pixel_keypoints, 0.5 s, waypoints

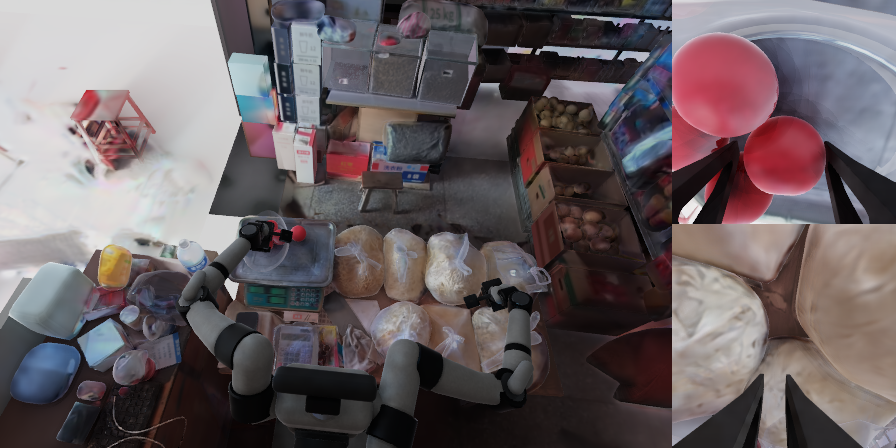R 554 271 1285, 14 38 91, -25 -88 40, 16. L -267 71 1361, -2 40 92, -9 91 -40, 65. Camera 1318, 2 -55 -83

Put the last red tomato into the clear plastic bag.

R662601504654616505651607501 L424507479428543478431507483
